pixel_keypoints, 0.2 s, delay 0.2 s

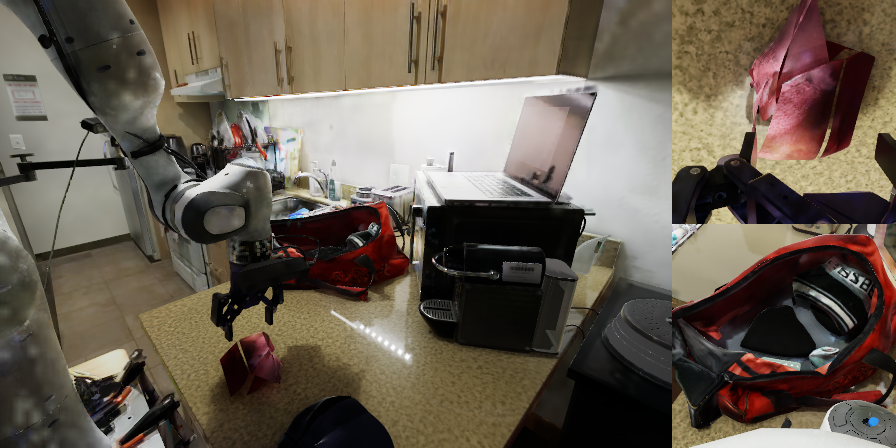R -181 226 686, -6 96 28, -74 15 -66, 88. Camera 530, -2 -94 -33

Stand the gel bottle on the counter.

R426503625446567607413586628
